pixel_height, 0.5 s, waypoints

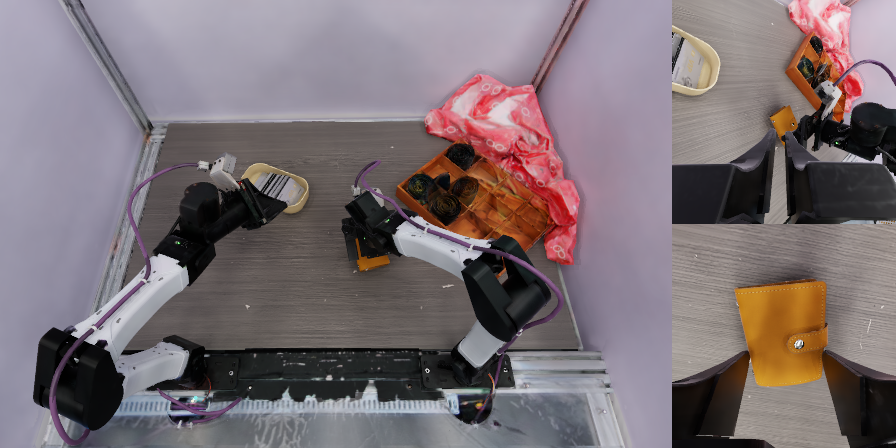R 71 918 441, -10 88 46, 98 0 21, 78. L -138 751 473, 60 30 74, 68 -69 -26, 10. Camera 966, -1 87 49, 100 2 0

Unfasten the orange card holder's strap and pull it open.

R369244074508459512460 L299215166493502497490
